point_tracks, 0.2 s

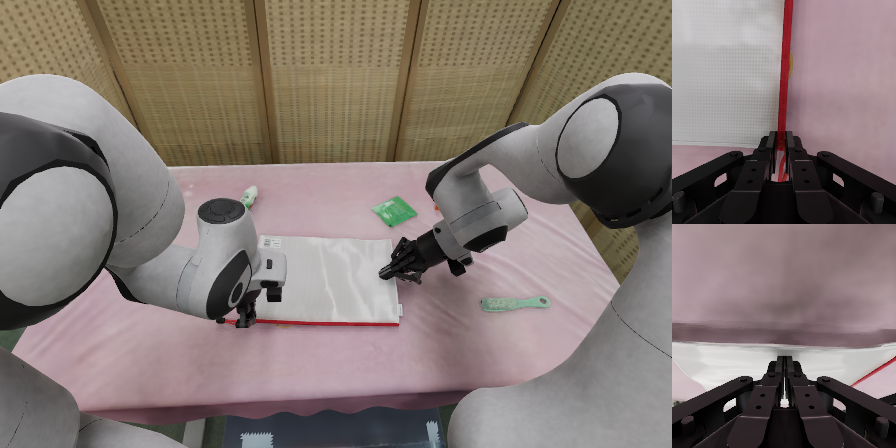R 122 116 912, -74 49 47, 9 75 -65, 1. L -184 197 819, -4 67 74, 5 74 -67, 8. Camera 795, 3 -65 -76
0: (429.9, 249.7, 0.856)
1: (386.4, 269.0, 0.919)
2: (387.9, 276.5, 0.905)
10: (242.0, 285.2, 0.730)
11: (249.6, 321.8, 0.810)
12: (250.8, 310.1, 0.828)

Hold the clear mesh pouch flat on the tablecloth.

0: (428.6, 249.8, 0.869)
1: (385.7, 267.6, 0.934)
2: (386.9, 274.7, 0.921)
10: (241.3, 286.2, 0.733)
11: (249.4, 320.3, 0.816)
12: (250.4, 311.6, 0.830)
